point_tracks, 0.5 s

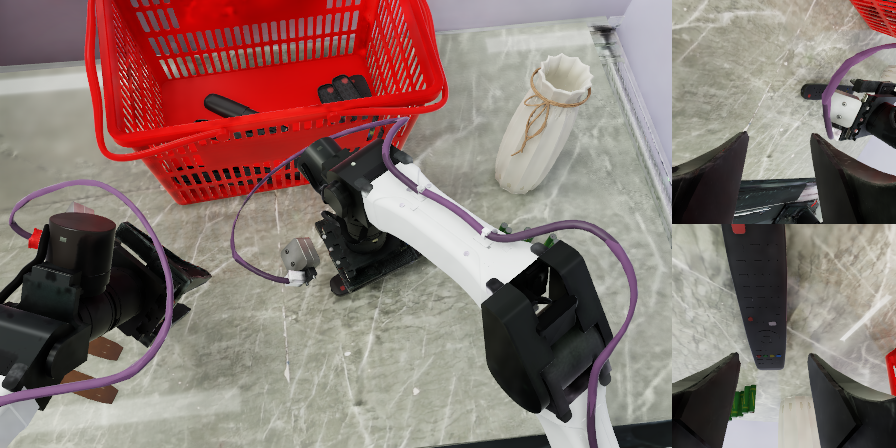R 72 34 893, 4 40 91, -44 -81 38, 56. L -179 79 744, 24 -18 95, 59 -76 -29, 54. Camera 870, 0 -44 -90
0: (389.2, 212.7, 0.783)
1: (399.0, 270.0, 0.879)
2: (373.9, 226.3, 0.907)
10: (130.9, 323.5, 0.630)
11: (202.7, 267.0, 0.734)
12: (170.4, 312.3, 0.755)

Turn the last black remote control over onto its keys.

0: (391.5, 214.1, 0.781)
1: (402.3, 272.8, 0.875)
2: (376.7, 229.3, 0.905)
10: (130.9, 323.2, 0.629)
11: (202.7, 267.2, 0.733)
12: (170.4, 312.4, 0.754)
